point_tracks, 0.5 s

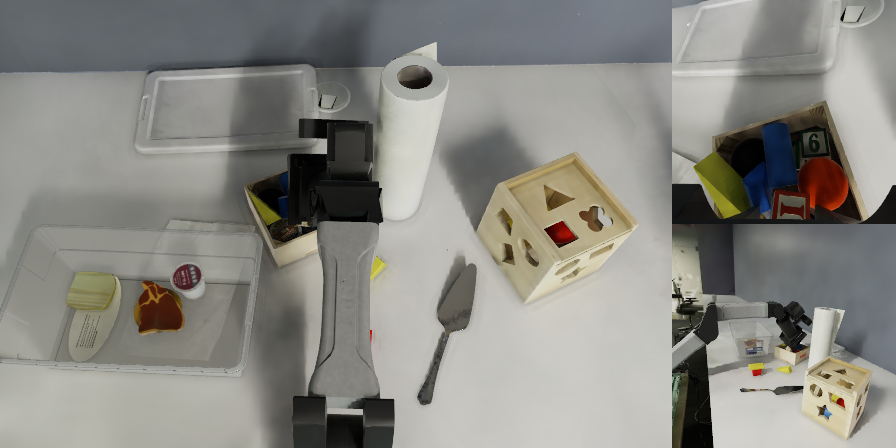R -46 -17 842, -36 -17 92, 93 -3 36, 47. Camera 780, -1 -51 -86
0: (333.9, 225.9, 0.731)
1: (285.9, 213.5, 0.830)
2: (327.1, 212.5, 0.854)

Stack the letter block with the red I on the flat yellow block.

0: (333.7, 225.5, 0.730)
1: (287.6, 213.5, 0.830)
2: (325.8, 212.4, 0.852)
